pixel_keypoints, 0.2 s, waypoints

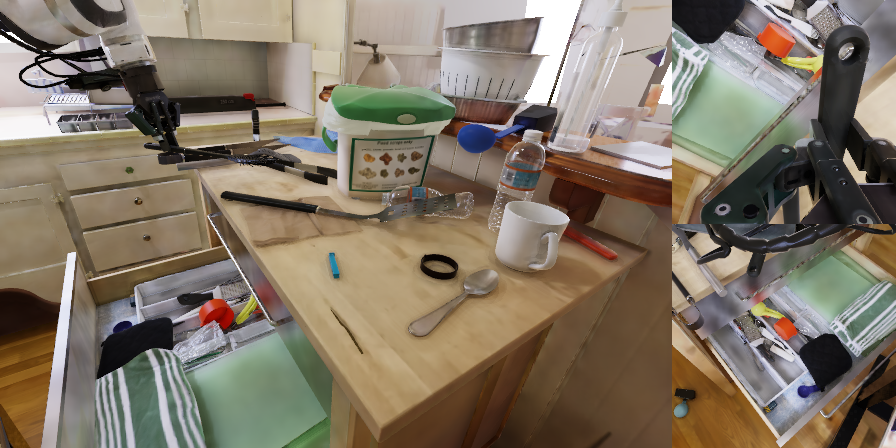R -387 -184 766, 21 89 41, 33 -46 82, 23. Camera 310, 4 -88 -47

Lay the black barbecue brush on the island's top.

R335301523352382533358379509
